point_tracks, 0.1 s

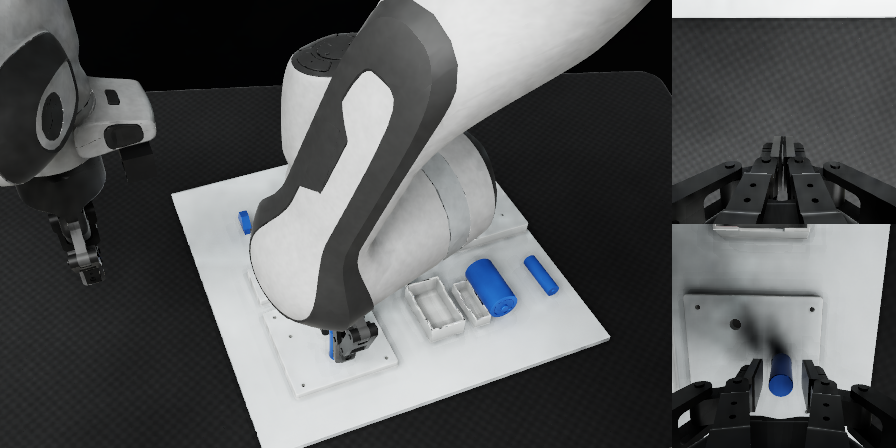R 2 109 800, 0 70 72, 37 67 -65, 29. L -239 40 782, 0 70 72, 36 67 -65, 1. Camera 700, 0 -70 -72
0: (338.2, 252.0, 0.714)
1: (328.8, 315.1, 0.816)
2: (347.0, 352.3, 0.784)
10: (59.9, 174.2, 0.696)
11: (91.8, 273.4, 0.775)
12: (88.1, 258.0, 0.789)

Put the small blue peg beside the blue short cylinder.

0: (338.2, 237.2, 0.700)
1: (328.7, 303.4, 0.802)
2: (347.2, 340.7, 0.770)
10: (59.9, 174.3, 0.696)
11: (91.6, 272.9, 0.776)
12: (88.2, 258.4, 0.789)
